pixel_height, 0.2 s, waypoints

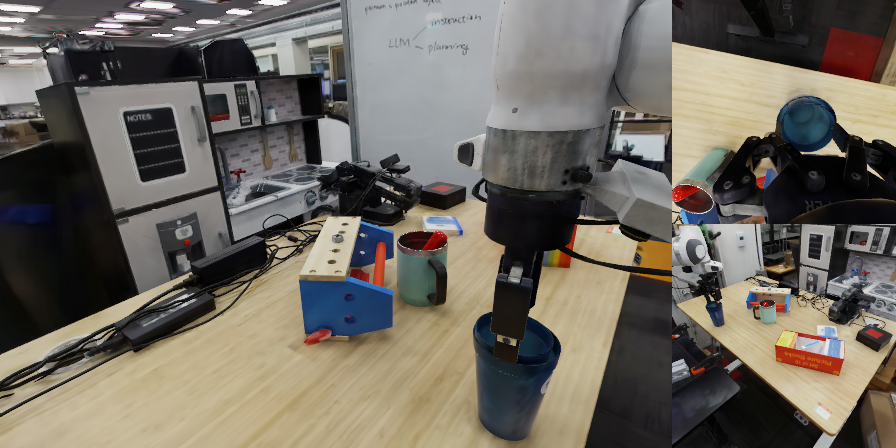R 171 262 320, 0 100 0, -52 0 -85, 72. Camera 386, -2 36 93, 100 6 0

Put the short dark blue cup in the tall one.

R514332125500500500516
